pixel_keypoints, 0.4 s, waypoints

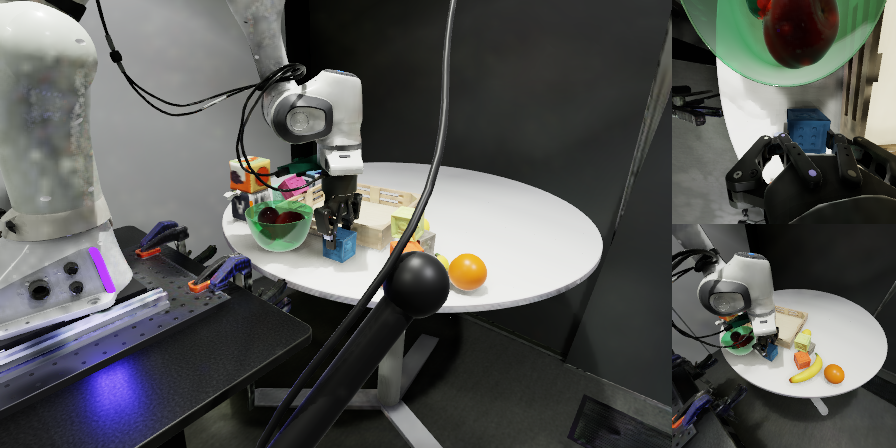R 6 36 936, -1 92 39, 60 -31 74, 48. Camera 437, 0 -92 -39

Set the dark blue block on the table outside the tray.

R503446500490535492514515508
